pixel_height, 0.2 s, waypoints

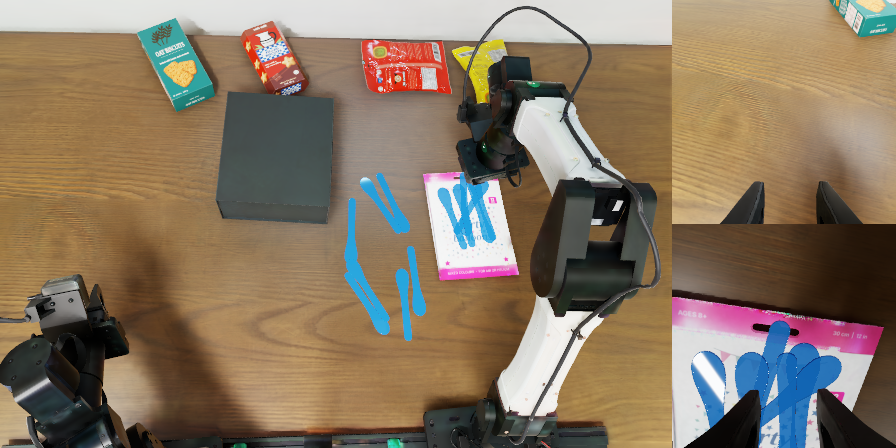R 302 867 411, 0 100 4, 96 -2 26, 28. L -287 783 173, -20 46 86, 97 -1 23, 25. Camera 924, 6 94 34, 100 -7 0

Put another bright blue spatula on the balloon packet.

R476186035493501500501 L087295141500500500501
